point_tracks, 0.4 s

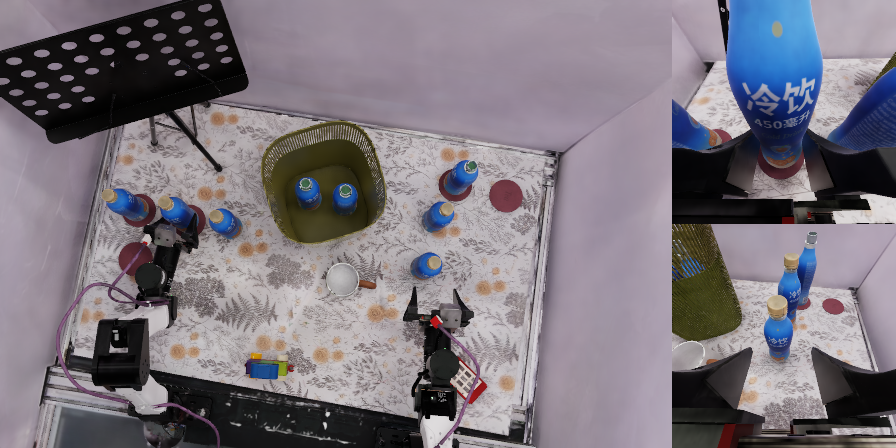R 221 152 1352, 6 -94 33, 100 6 -3, 86. L -376 -21 1486, 20 -95 22, 98 20 -4, 51. Camera 1547, 0 -14 -99
0: (434.8, 346.5, 1.312)
1: (411.4, 290.7, 1.353)
2: (459.2, 293.6, 1.351)
10: (169.4, 262.7, 1.460)
11: (196.6, 218.2, 1.485)
12: (168.2, 212.4, 1.487)

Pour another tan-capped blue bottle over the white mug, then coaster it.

0: (434.2, 344.7, 1.317)
1: (410.5, 289.3, 1.359)
2: (458.6, 292.1, 1.356)
10: (170.0, 261.8, 1.463)
11: (188.6, 215.6, 1.488)
12: (176.3, 213.1, 1.489)
